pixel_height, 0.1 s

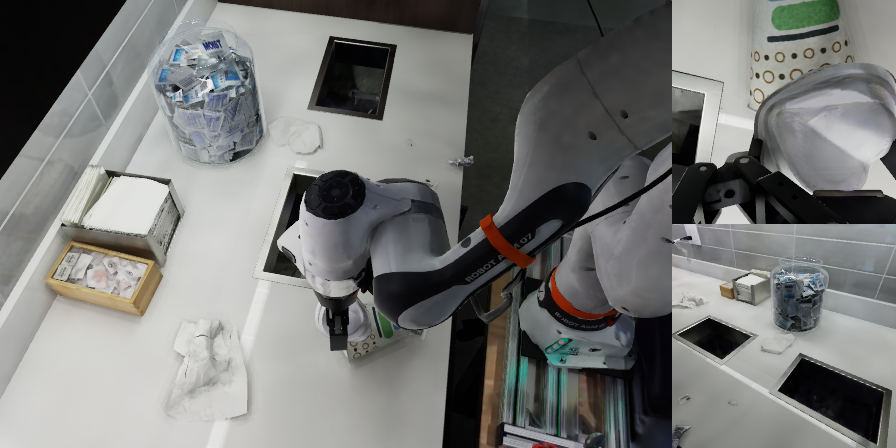R 2 807 340, 1 100 -1, 5 -1 -100, 83. Camera 905, 0 84 55, 100 0 0

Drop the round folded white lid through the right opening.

R350294100501500500459
